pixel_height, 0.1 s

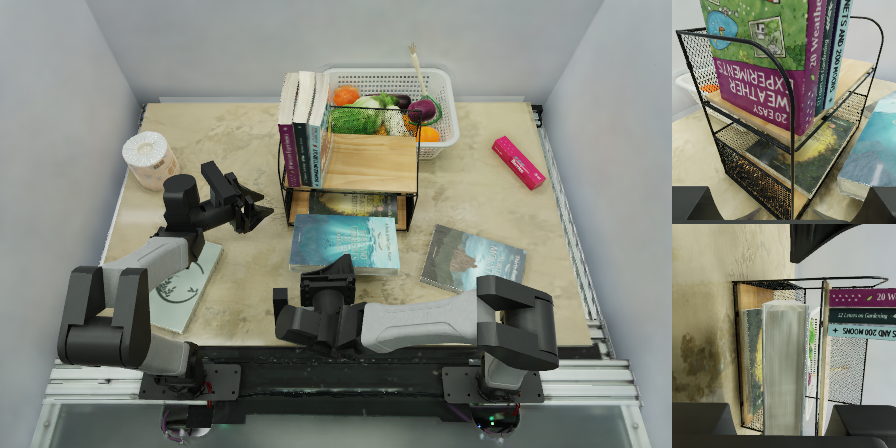R 22 812 361, -8 33 94, 4 -94 33, 19. L -159 834 509, 79 24 56, 57 1 -82, 39. Camera 959, 0 87 49, 100 0 0

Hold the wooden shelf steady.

R347263141500501497481 L277201119500500499501
